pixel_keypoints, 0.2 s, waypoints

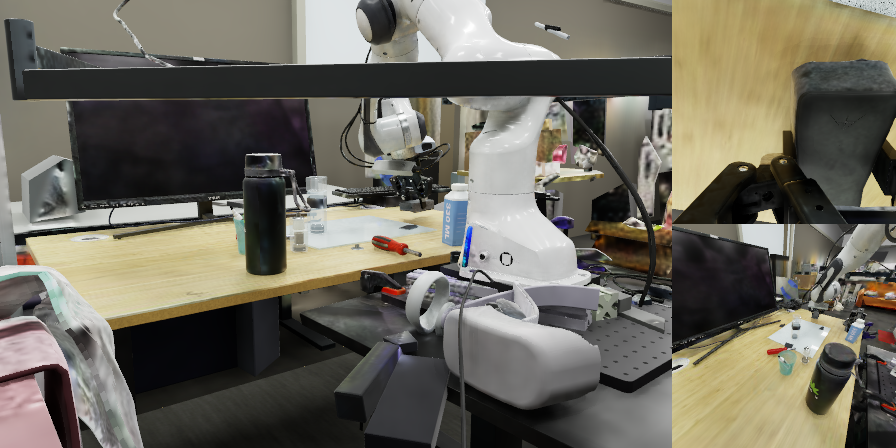R 245 -60 1648, 24 87 44, -75 -12 65, 48. Camera 286, 0 -98 -18

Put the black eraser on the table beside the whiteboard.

R572423508584475515577474499
